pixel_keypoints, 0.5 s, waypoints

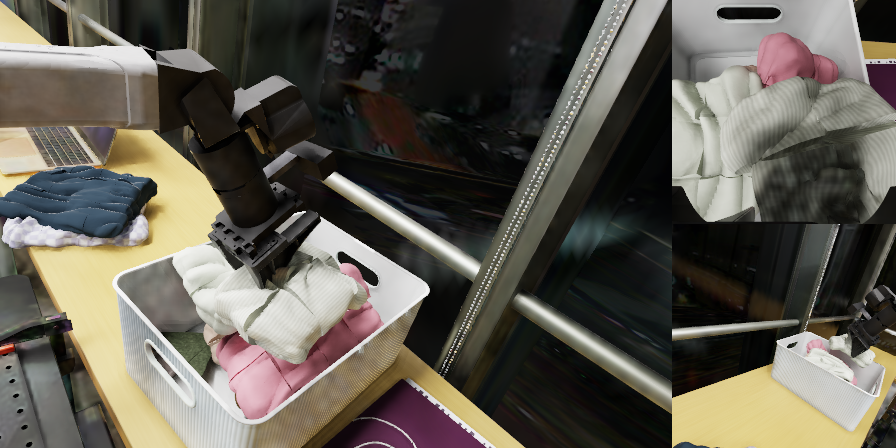R -102 73 537, 24 69 68, 69 37 -62, 50. Camera 551, 21 -85 -48

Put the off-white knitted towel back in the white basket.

R381523538407613505421630553
